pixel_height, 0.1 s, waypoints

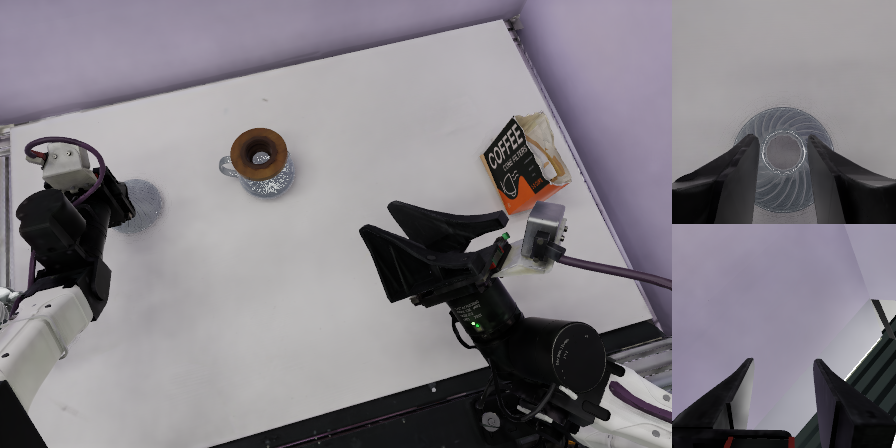R 55 426 149, -57 -32 76, -53 -56 -64, 56. L -392 680 298, -22 39 89, 97 0 24, 34. Camera 781, 0 95 32, 100 0 0

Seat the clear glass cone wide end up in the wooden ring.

R359195355473487497482 L116182157509500467466
